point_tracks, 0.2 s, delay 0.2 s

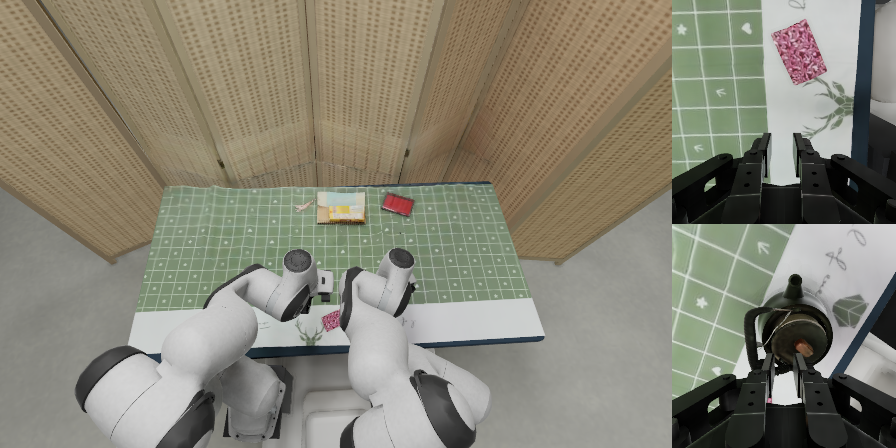R 136 275 1162, -11 57 81, 44 76 -48, 18. L -94 251 1133, 0 49 87, -2 87 -49, 20. Camera 1261, 0 -49 -87
0: (384.1, 290.6, 1.064)
1: (373.6, 300.4, 1.171)
2: (379.1, 310.2, 1.153)
10: (304.6, 288.2, 1.029)
11: (307.2, 306.2, 1.123)
12: (307.9, 294.3, 1.143)

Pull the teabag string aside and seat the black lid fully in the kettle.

0: (385.1, 291.5, 1.063)
1: (373.4, 300.8, 1.170)
2: (379.0, 310.7, 1.152)
10: (304.6, 288.2, 1.028)
11: (307.2, 306.2, 1.123)
12: (307.9, 294.3, 1.143)
